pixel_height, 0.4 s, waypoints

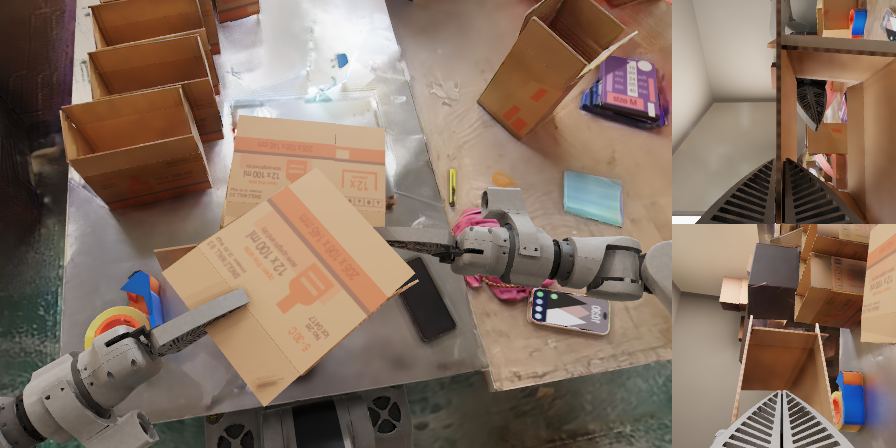R 122 616 236, -98 10 15, 12 99 11, 0. L -69 561 122, 85 -5 53, 4 100 3, 4. Camera 903, 9 92 38, 100 -9 0

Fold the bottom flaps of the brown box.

R379231292502501500500 L237302342500500500497
